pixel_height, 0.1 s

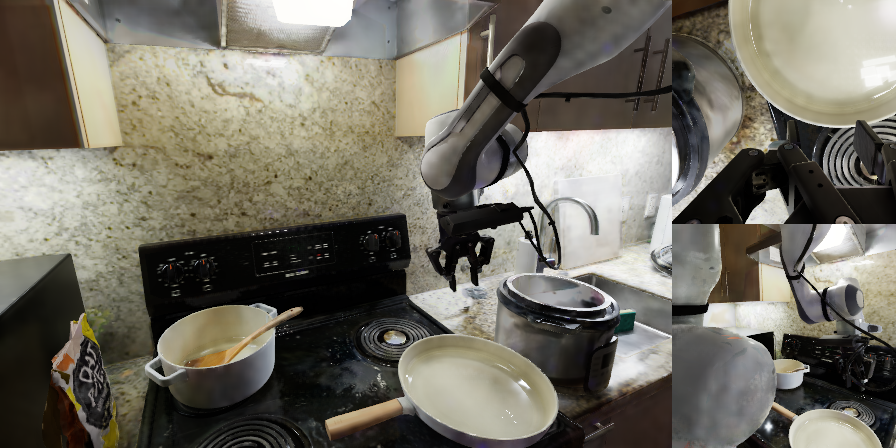R 261 307 656, 16 99 1, -98 16 -12, 45. Camera 584, -1 25 97, 100 3 0

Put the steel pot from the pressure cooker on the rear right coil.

R482275291497491506499
